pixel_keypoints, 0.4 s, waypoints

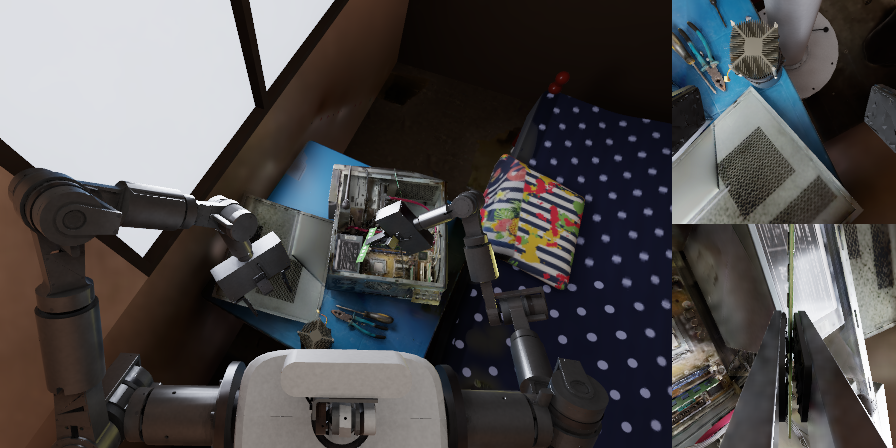R 105 57 1239, -71 32 62, -65 -63 -42, 3. L -163 189 1019, 22 69 69, -81 53 -26, 94. Camera 1339, 2 -42 -91

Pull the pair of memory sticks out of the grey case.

R560511500529533496527530498 L419568500417631500455592500
